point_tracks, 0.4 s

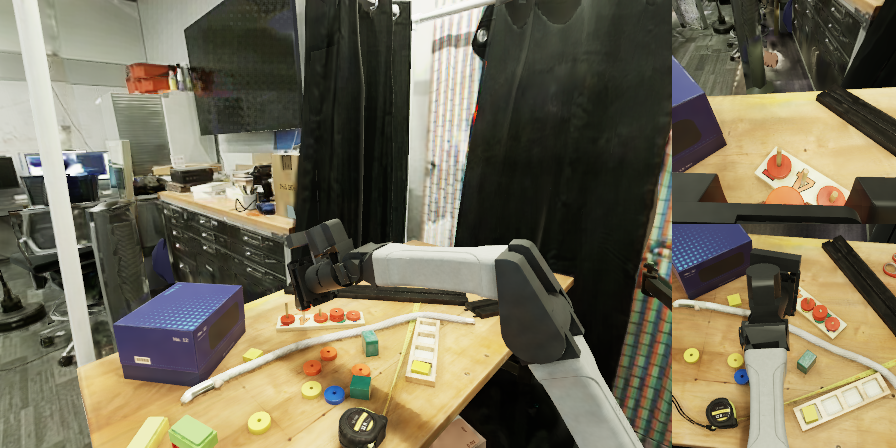R -70 178 735, -51 28 82, 81 -18 56, 32. Camera 447, -4 -97 -25
0: (331.5, 298.7, 0.637)
1: (294.7, 307.3, 0.720)
2: (314.7, 299.8, 0.749)

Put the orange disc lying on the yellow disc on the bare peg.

0: (325.7, 293.6, 0.670)
1: (295.8, 301.1, 0.761)
2: (311.3, 296.0, 0.782)
